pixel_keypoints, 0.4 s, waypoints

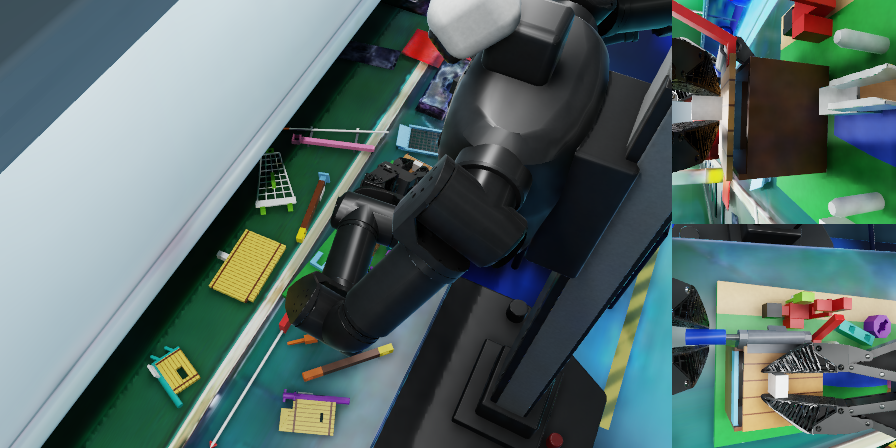R 261 -152 1528, -27 82 50, -83 -46 31, 13. L 187 -131 1504, 48 -31 82, -83 -47 31, 20. Camera 1265, 0 -56 -83

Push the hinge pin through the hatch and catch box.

R629337496613410497605404495 L560436501576412500586419502
